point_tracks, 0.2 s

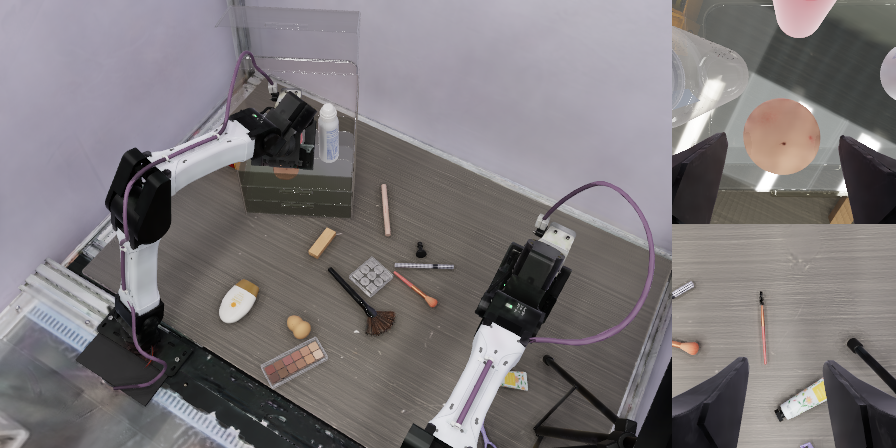R 328 114 1105, 40 -20 89, 85 44 -29, 51. L -108 -138 1365, 4 -11 99, 100 7 -3, 76. Camera 1215, 0 -54 -84
0: (513.0, 311.4, 0.998)
1: (504.8, 280.0, 1.115)
2: (542.9, 298.9, 1.095)
10: (278.7, 160.7, 1.246)
11: (308.1, 161.4, 1.363)
12: (263.9, 158.6, 1.366)

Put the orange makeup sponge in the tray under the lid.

0: (513.0, 311.3, 0.998)
1: (504.6, 279.8, 1.115)
2: (543.1, 298.8, 1.094)
10: (278.8, 159.7, 1.244)
11: (308.3, 160.4, 1.362)
12: (264.0, 157.6, 1.365)
